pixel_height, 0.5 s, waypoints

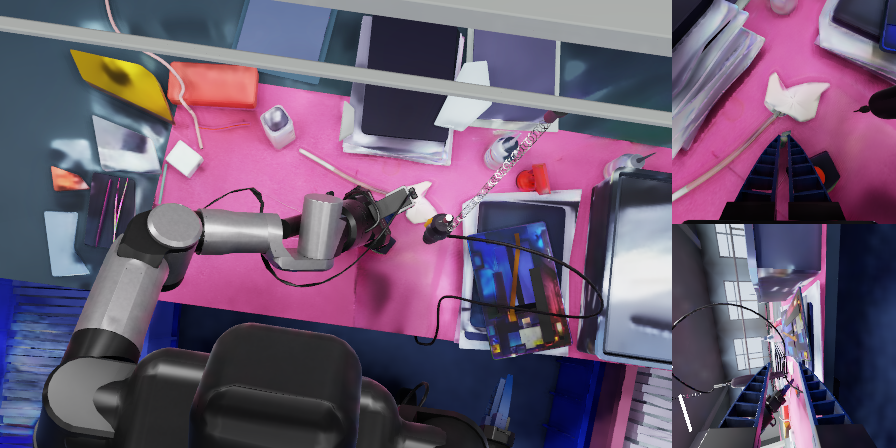R 307 1314 -108, 31 20 93, -6 98 -19, 40. L 106 1405 218, 49 84 26, 47 0 -88, 10. Camera 1417, 0 99 14, 100 0 0

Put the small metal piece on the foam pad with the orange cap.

R504384104500501500501 L383218031499500500490
